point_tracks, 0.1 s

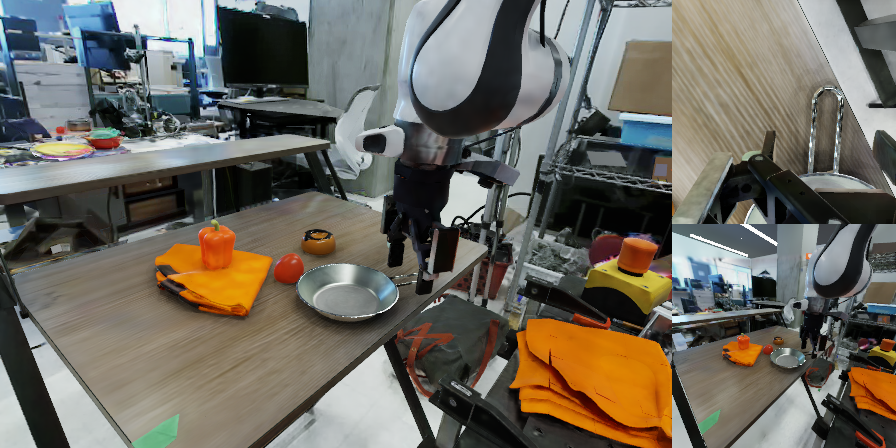R 103 75 563, -6 93 37, 35 37 -86, 76. Camera 300, 6 -93 -37
0: (420.1, 196.0, 0.518)
1: (392.3, 261.4, 0.604)
2: (427.1, 294.2, 0.521)

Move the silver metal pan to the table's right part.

0: (420.2, 196.0, 0.518)
1: (393.0, 261.9, 0.602)
2: (426.3, 293.3, 0.523)
